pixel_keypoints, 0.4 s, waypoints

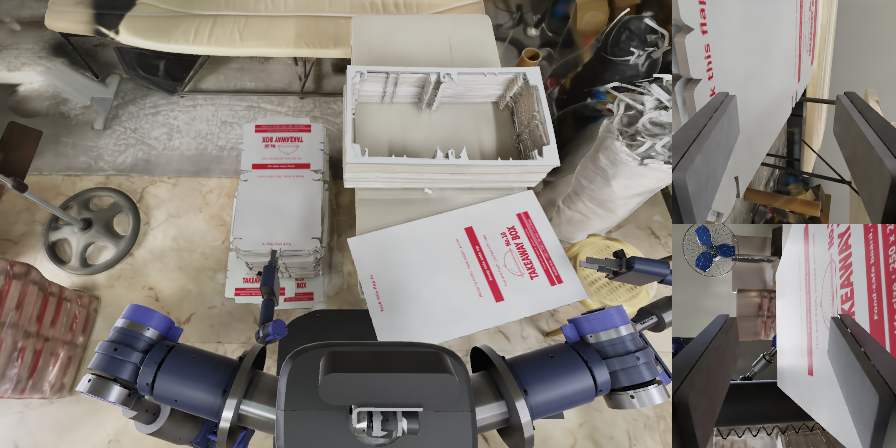R 747 114 1146, -95 -18 24, 17 33 93, 37. L -229 121 1447, 2 -79 61, -1 -61 -79, 40. Camera 1212, -1 -37 -93

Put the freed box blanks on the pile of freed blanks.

R794570502753554506746560499 L435591500436541497439556503
